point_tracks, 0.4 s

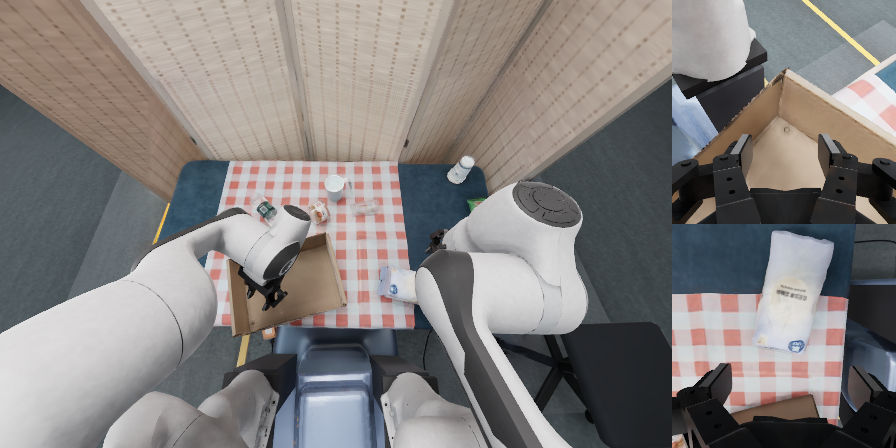R 236 112 554, 0 42 91, -2 91 -42, 85. L -230 225 677, -43 77 47, -81 -56 18, 50. Camera 873, -1 -40 -91
0: (456.8, 255.5, 0.445)
1: (429.7, 249.3, 0.576)
2: (436.5, 292.1, 0.532)
10: (270.8, 272.7, 0.621)
11: (250.1, 292.4, 0.684)
12: (267.6, 307.1, 0.671)

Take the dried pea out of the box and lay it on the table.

10: (275.8, 276.8, 0.635)
11: (254.2, 292.8, 0.701)
12: (267.7, 310.4, 0.680)
